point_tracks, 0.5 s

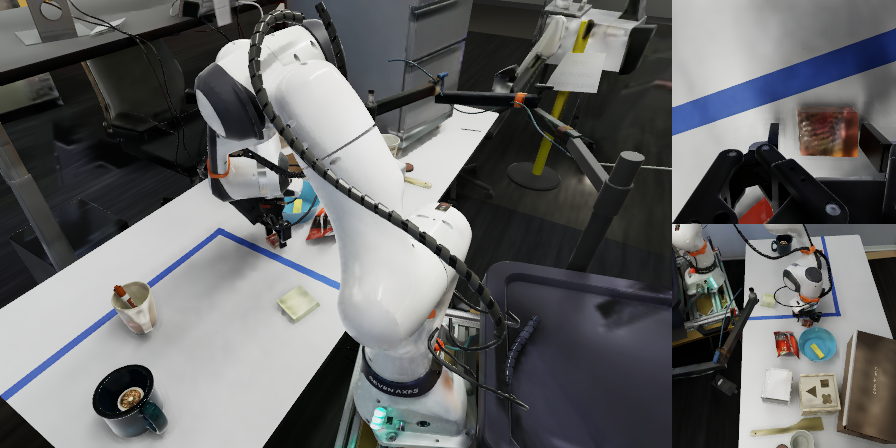R -173 44 1187, 1 78 63, -63 -48 61, 70. Camera 797, 0 -78 -63
0: (271.6, 205.8, 1.112)
1: (284.8, 247.2, 1.159)
2: (268.0, 231.6, 1.214)

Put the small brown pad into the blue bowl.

0: (271.3, 206.3, 1.121)
1: (278.7, 242.7, 1.185)
2: (272.1, 236.3, 1.207)
